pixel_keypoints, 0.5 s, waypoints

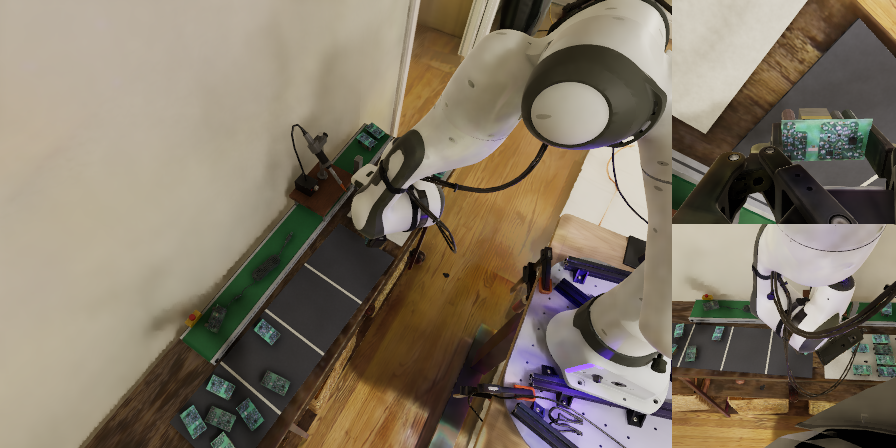R 90 28 1045, -16 52 84, 6 85 -52, 61. Camera 993, 0 -51 -86

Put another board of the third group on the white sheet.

R579418569569445556562460581
